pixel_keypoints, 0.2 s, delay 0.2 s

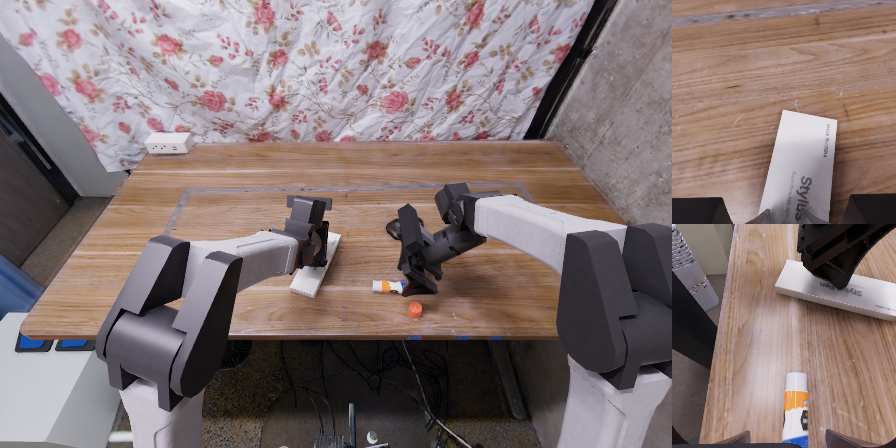R 150 122 689, -70 49 53, 1 -73 68, 65. L -55 83 767, 8 -2 100, 99 8 -8, 26. Camera 643, -1 -69 -73

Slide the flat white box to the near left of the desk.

R609557532564611539562567529 L466578508483572507467570506
